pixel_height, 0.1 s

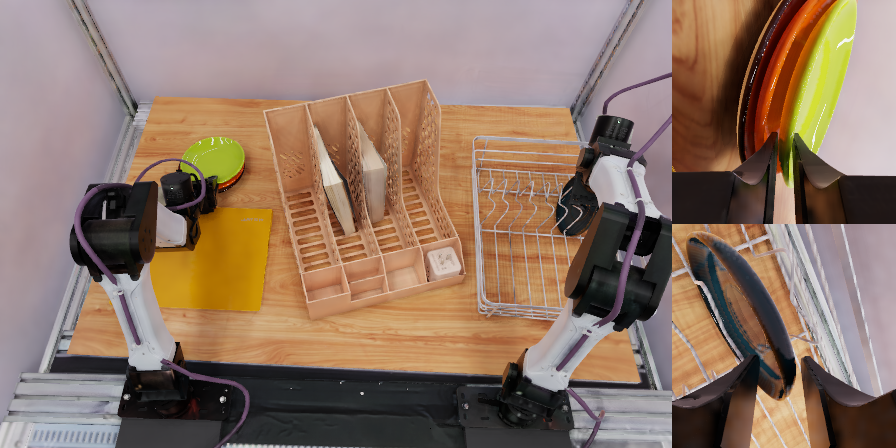R 509 837 555, 46 80 38, 85 -28 -44, 33. L -303 919 678, -12 49 86, -4 -87 49, 7. Camera 953, -1 85 52, 100 2 0

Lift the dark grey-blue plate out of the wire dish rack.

R596204114500499499499 L211183030499499501493
